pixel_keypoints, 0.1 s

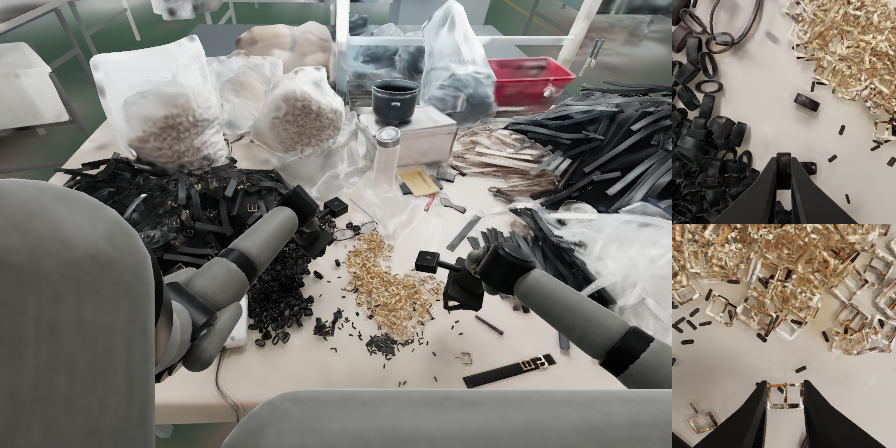R 247 170 719, -16 64 75, 42 -65 64, 22. L -38 69 804, 25 49 83, 67 53 -52, 9. Base. Camera 690, 1 -70 -72

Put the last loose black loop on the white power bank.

R642573494613626499616608490 L467507492487546495480539490 B500500500
